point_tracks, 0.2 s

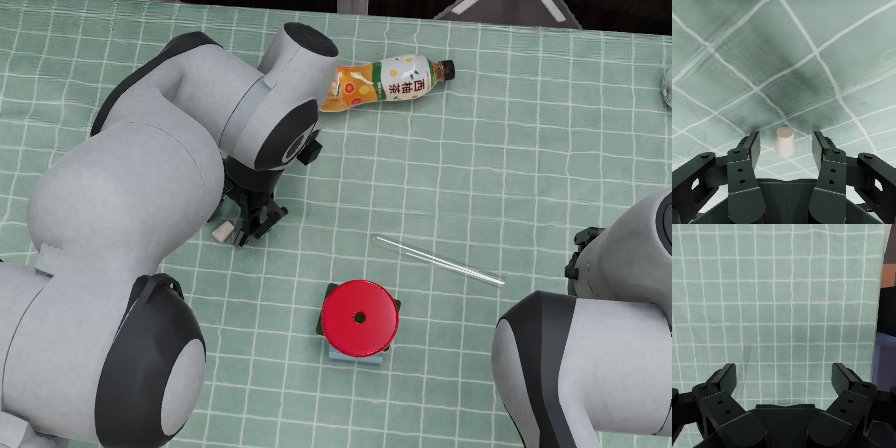R 258 95 848, 2 28 96, -10 96 -28, 85. L -152 0 1108, -38 64 67, 75 64 -18, 47. Camera 1088, 0 -28 -96
0: (610.0, 289.7, 0.733)
1: (575.4, 265.0, 0.863)
2: (573.9, 360.8, 0.834)
10: (254.5, 165.3, 1.028)
11: (245.2, 239.2, 1.102)
12: (210.8, 209.1, 1.114)

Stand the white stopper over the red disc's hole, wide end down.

0: (624.5, 295.4, 0.729)
1: (585.0, 269.3, 0.859)
2: (586.6, 366.2, 0.829)
10: (254.5, 165.3, 1.028)
11: (245.1, 239.2, 1.102)
12: (210.7, 209.1, 1.114)
